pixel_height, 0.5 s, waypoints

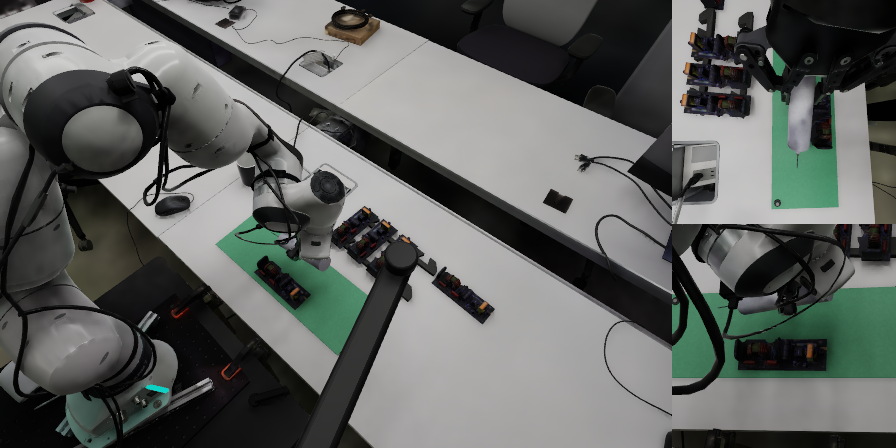R -86 860 508, -21 96 17, -67 -1 -74, 42. Camera 977, 0 82 57, 100 0 0

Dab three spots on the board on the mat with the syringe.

R300246064525499527459
